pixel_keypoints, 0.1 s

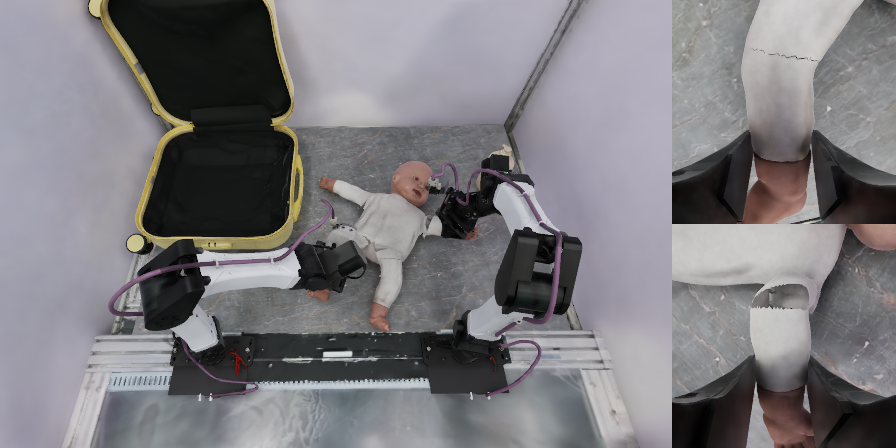R 293 9 967, -49 22 84, 49 -73 48, 40. L -18 131 940, 14 -5 99, 94 32 -12, 44. Camera 937, -1 -50 -86

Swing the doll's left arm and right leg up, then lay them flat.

R653501543610515541616494529 L487597508509574502491567503
